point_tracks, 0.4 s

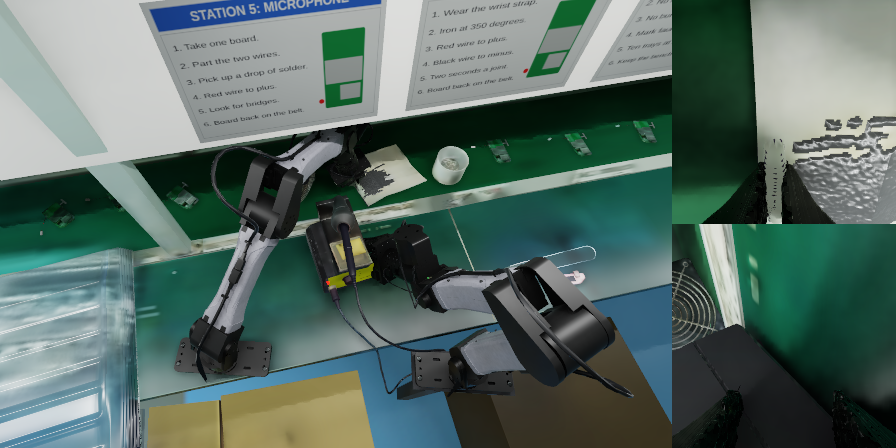R 70 62 870, -57 -21 79, 19 91 38, 45. L 54 -118 1008, 25 36 90, 86 -52 -4, 9. Camera 824, 0 -48 -88
0: (400.4, 264.5, 0.775)
1: (362.8, 237.7, 0.858)
2: (367.1, 261.3, 0.882)
10: (345.3, 159.6, 0.900)
11: (359.6, 179.2, 1.007)
12: (350.8, 184.5, 1.008)

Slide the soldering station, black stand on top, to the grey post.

0: (402.2, 264.6, 0.775)
1: (364.1, 237.9, 0.857)
2: (368.5, 261.6, 0.882)
10: (345.0, 160.2, 0.902)
11: (357.6, 180.9, 1.010)
12: (351.4, 184.6, 1.010)
